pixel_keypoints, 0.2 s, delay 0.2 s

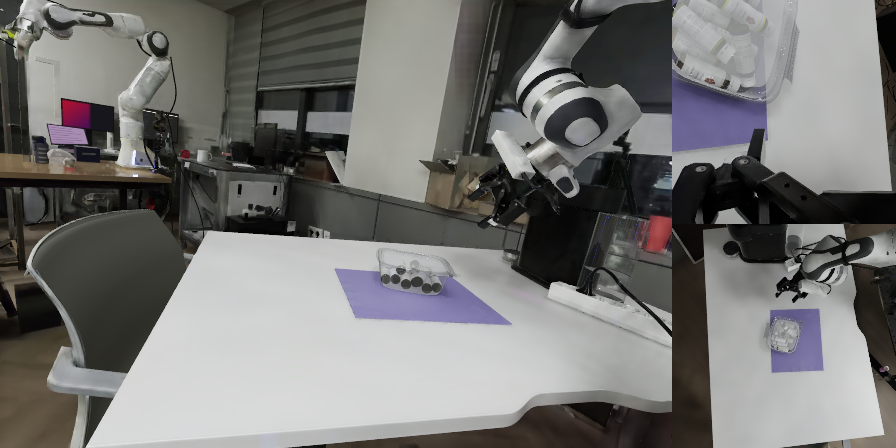R 337 -27 803, -53 56 64, 2 -74 67, 88. Camera 289, 13 -97 -20

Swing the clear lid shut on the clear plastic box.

R681434497644508497632460497
